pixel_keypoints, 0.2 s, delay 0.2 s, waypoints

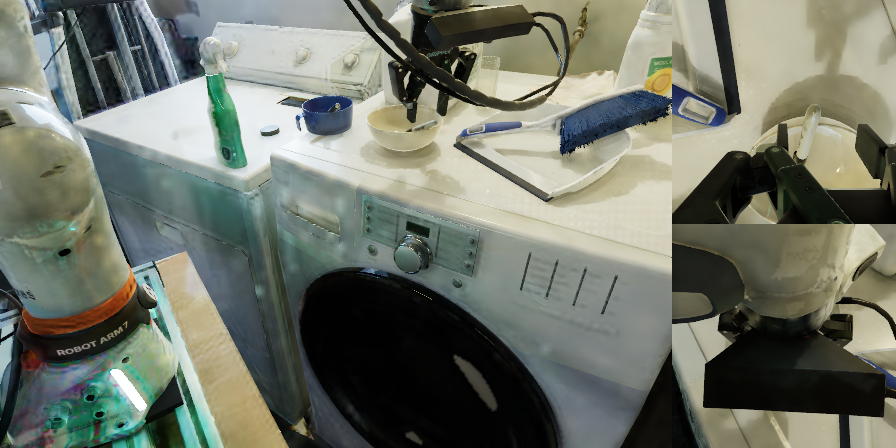R 150 -184 728, 3 74 68, -94 26 -24, 54. Camera 355, -7 -82 -56

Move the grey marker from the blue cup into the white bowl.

R602170458621283468562300455
